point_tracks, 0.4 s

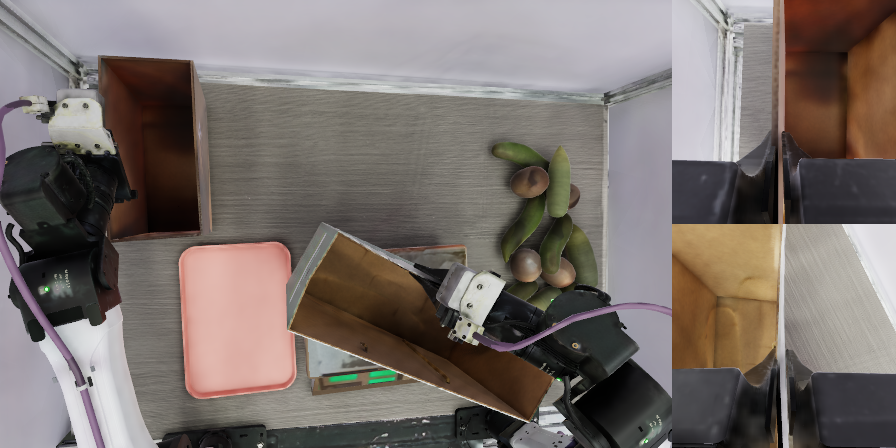R 110 64 534, -79 -42 44, 45 -89 -4, 5. L -324 -100 589, -18 -75 63, 97 -5 22, 4. Camera 852, 17 1 -99
0: (510.1, 321.2, 0.482)
1: (415.5, 281.6, 0.535)
2: (424.4, 264.3, 0.534)
10: (95.2, 216.1, 0.513)
11: (120.2, 154.3, 0.592)
12: (101.7, 154.5, 0.586)

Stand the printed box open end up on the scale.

0: (515.2, 330.2, 0.481)
1: (419.7, 290.8, 0.534)
2: (426.4, 277.0, 0.534)
10: (102.5, 216.2, 0.517)
11: (130.6, 155.1, 0.596)
12: (115.8, 154.7, 0.593)
